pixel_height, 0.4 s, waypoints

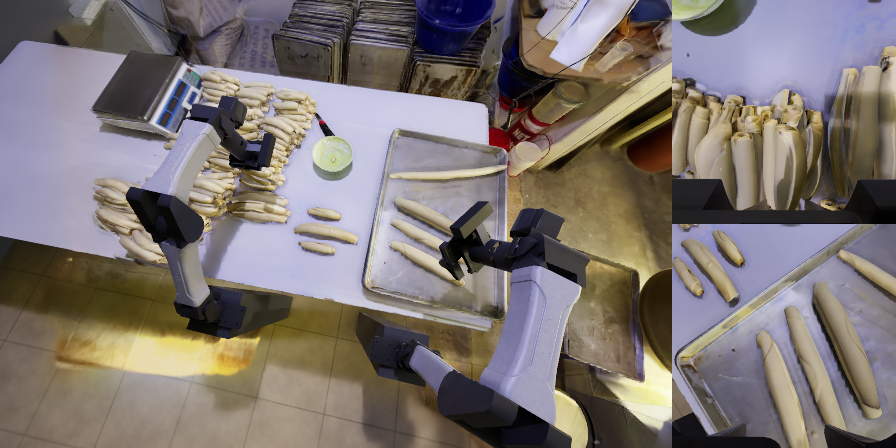R 300 602 111, -35 85 39, 77 2 63, 74. L -303 679 438, 18 98 12, -18 15 -97, 35. Camera 794, -1 95 31, 100 1 0

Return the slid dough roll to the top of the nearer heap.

R453255192500500500501 L242167154507498505538
